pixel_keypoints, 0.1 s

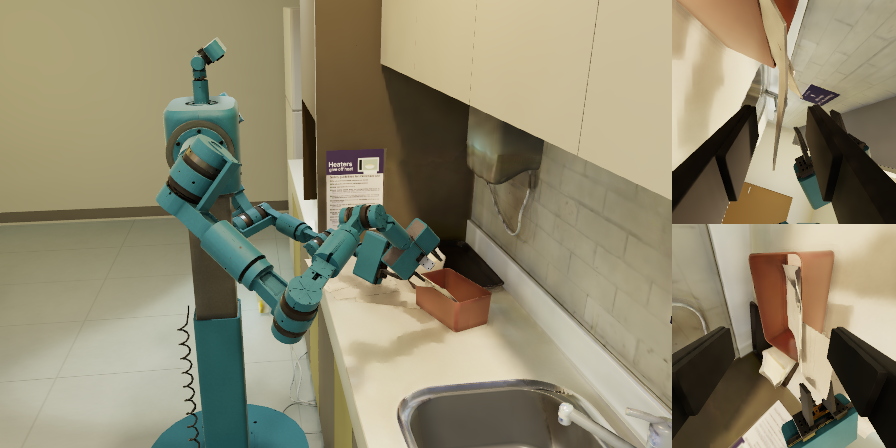R 250 117 1662, 52 45 73, -65 76 -1, 64. L 192 139 1801, 69 33 -64, 30 -94 -15, 31. Camera 884, 0 -94 -34

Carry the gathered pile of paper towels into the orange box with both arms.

R573536500603545500581584500 L536549500567561500564580500
